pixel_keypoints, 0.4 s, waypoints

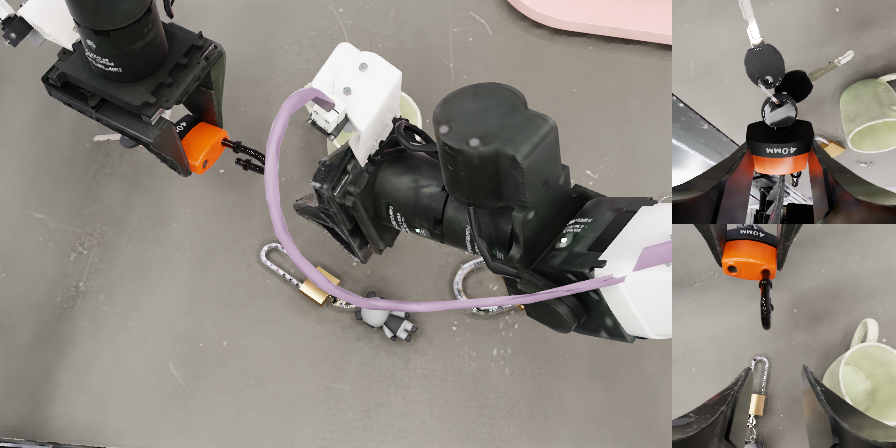R -15 -33 679, -80 -28 52, 51 -79 35, 40. L -120 -68 685, 1 49 87, 50 -76 42, 43. Camera 728, -1 -48 -88

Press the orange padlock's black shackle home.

R608488478449464462491369466 L323224500359361487345387513
